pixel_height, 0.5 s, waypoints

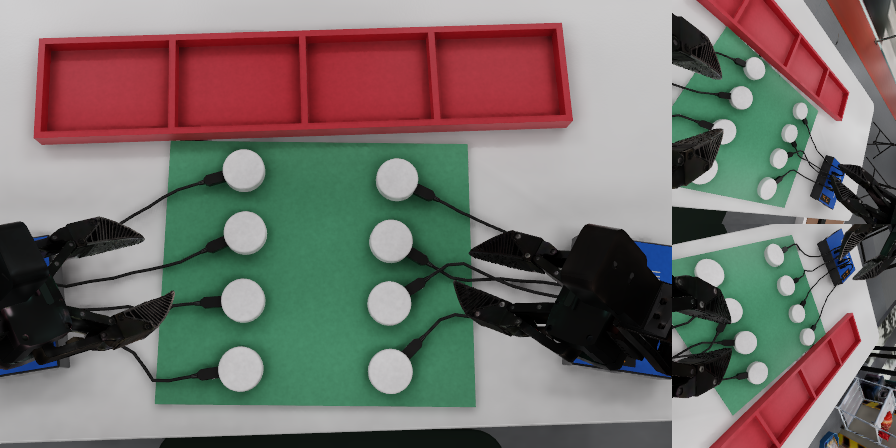R 139 701 107, -61 71 35, 50 0 87, 30. L -171 702 110, 61 70 36, 50 0 -86, 58. Camera 842, 1 98 21, 100 -1 0

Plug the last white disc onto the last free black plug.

done
